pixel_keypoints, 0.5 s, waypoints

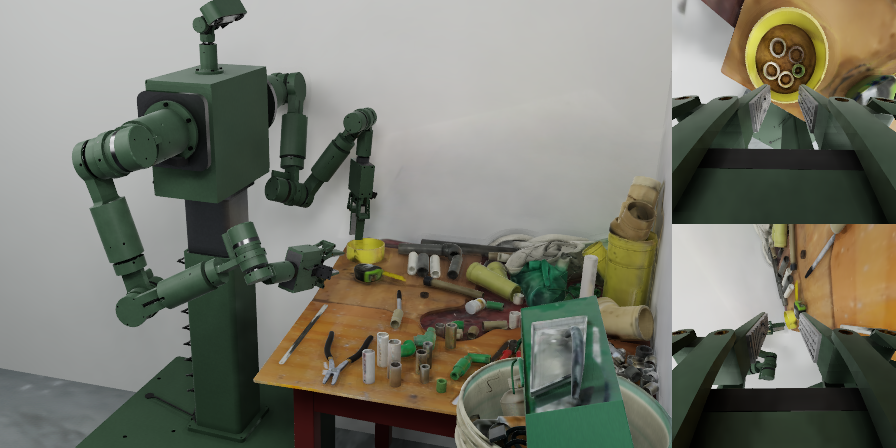R -2 91 1821, 44 -4 90, -26 95 17, 39. L 60 25 2252, -8 94 32, 33 33 -89, 35. Camera 871, 0 -94 -34

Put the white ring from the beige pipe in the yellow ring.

R476563500502537500496576500 L540444479539508477532498481
